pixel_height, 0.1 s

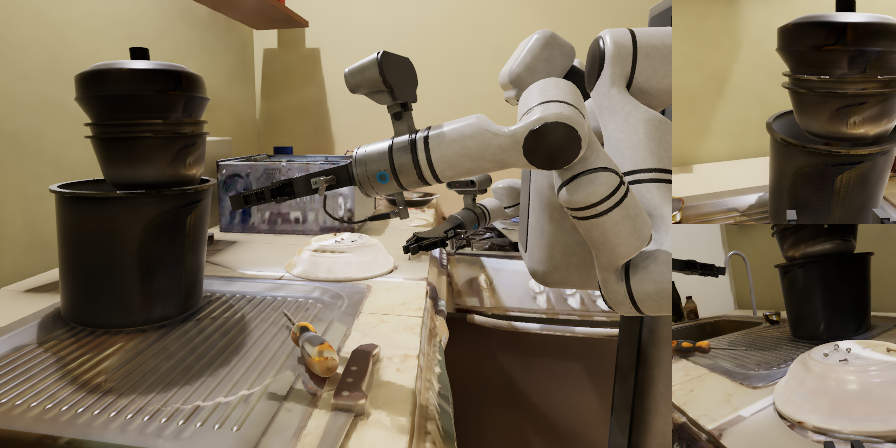R 150 241 1013, -78 21 -59, -59 9 80, 15. L -94 80 612, -87 25 43, 45 -1 90, 62. Camera 262, 0 18 98, 100 1 0

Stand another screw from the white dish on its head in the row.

R412240040504494483501
